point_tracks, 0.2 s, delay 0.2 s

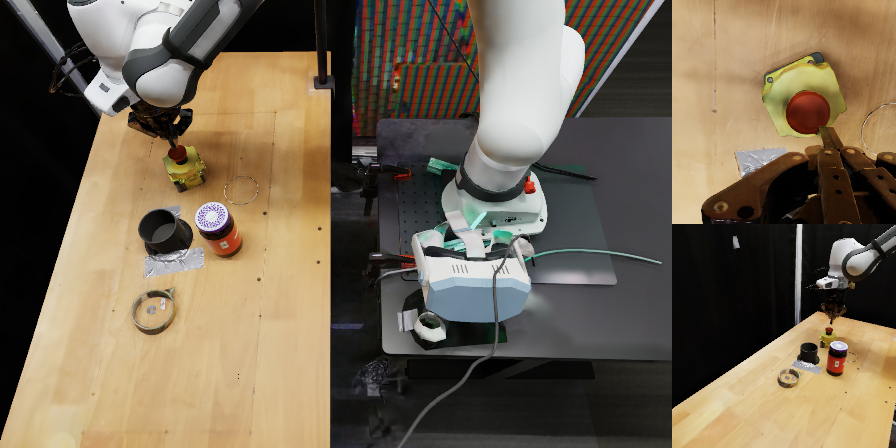R -342 -173 904, 0 46 89, 100 -8 4, 0. Camera 865, 0 -45 -89
0: (151.6, 100.9, 0.797)
1: (168.5, 141.8, 0.904)
2: (178.1, 141.2, 0.904)

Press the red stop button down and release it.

0: (150.4, 100.6, 0.810)
1: (167.4, 140.8, 0.917)
2: (177.0, 140.0, 0.918)
